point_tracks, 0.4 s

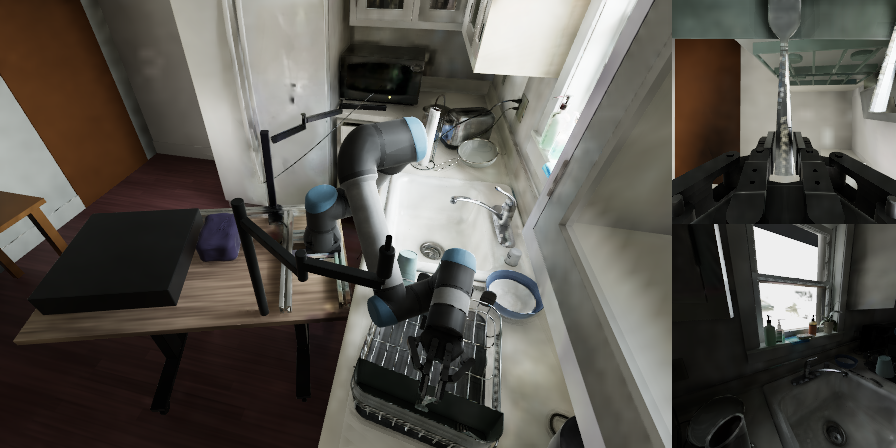R 176 304 600, -37 76 -52, 92 25 -29, 16. Camera 877, 0 -76 -66
0: (444.6, 328.4, 0.663)
1: (421.7, 385.4, 0.605)
2: (441.4, 393.2, 0.595)

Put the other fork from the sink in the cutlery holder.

0: (440.9, 338.8, 0.672)
1: (421.6, 398.3, 0.620)
2: (432.2, 402.6, 0.614)
